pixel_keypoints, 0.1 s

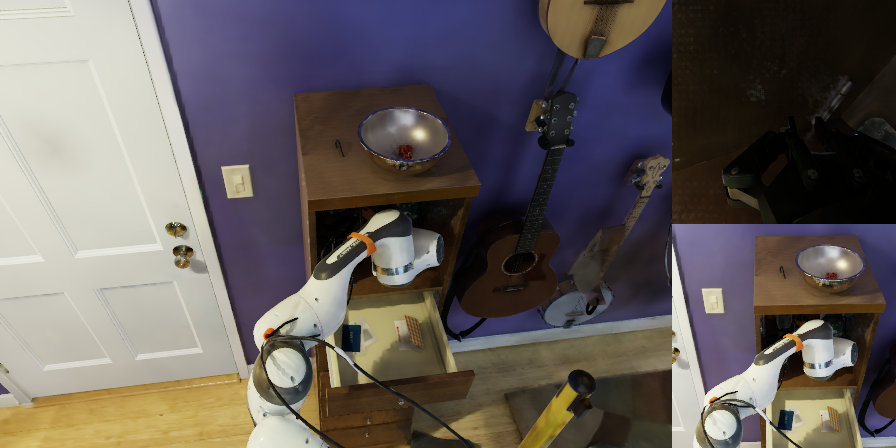R -30 24 1351, -80 -10 59, 39 -84 38, 30. Camera 1278, 0 -70 -71

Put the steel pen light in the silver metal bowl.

R523500522486514524493487527
